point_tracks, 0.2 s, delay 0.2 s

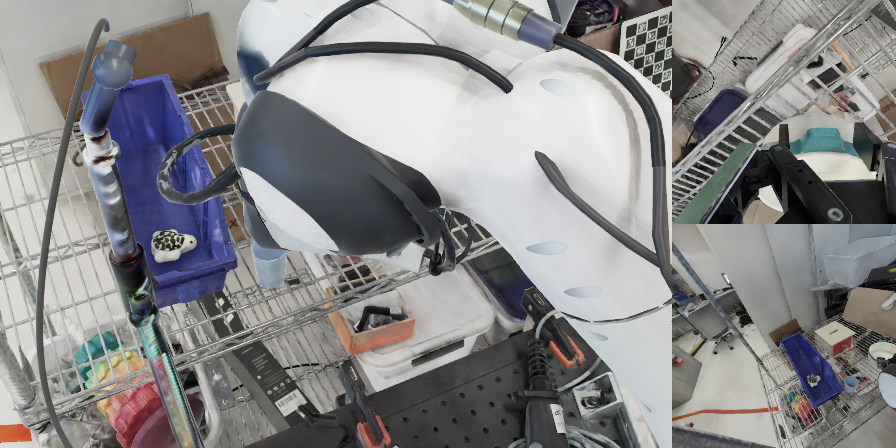R 78 9 1095, 13 38 92, -94 -24 23, 56. Camera 856, 0 -69 -73
0: (385.8, 194.8, 0.985)
1: (418.1, 237.1, 1.086)
2: (365.8, 223.8, 1.104)

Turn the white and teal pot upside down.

0: (384.1, 198.0, 0.994)
1: (416.7, 238.6, 1.095)
2: (365.3, 225.8, 1.113)
